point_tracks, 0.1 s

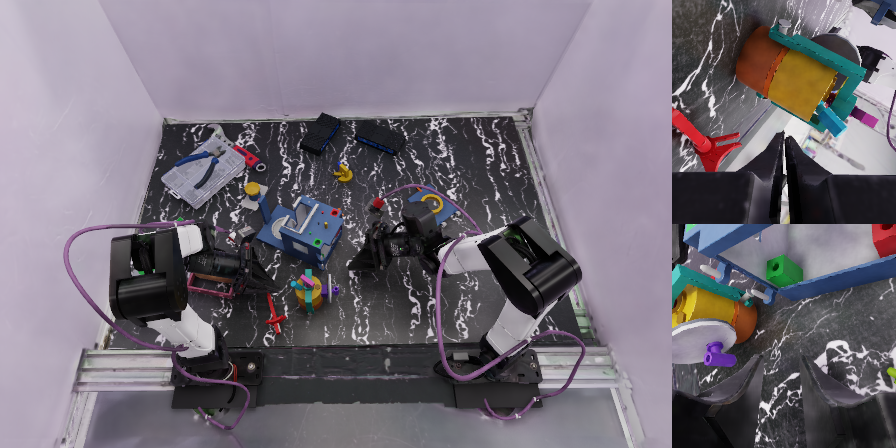R 45 89 988, -91 8 40, 35 -34 87, 27. L -142 142 943, 89 21 40, 43 -66 -61, 0. Camera 962, -1 -50 -87
0: (403.3, 258.8, 0.940)
1: (351.4, 265.2, 0.967)
2: (357.6, 257.0, 1.008)
10: (221.9, 277.4, 0.895)
11: (275.8, 283.3, 0.937)
12: (272.8, 288.3, 0.949)

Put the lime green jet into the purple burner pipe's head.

0: (401.2, 253.4, 0.939)
1: (350.7, 259.2, 0.979)
2: (359.6, 256.3, 1.020)
10: (221.9, 277.4, 0.896)
11: (275.7, 283.4, 0.937)
12: (272.8, 288.4, 0.949)
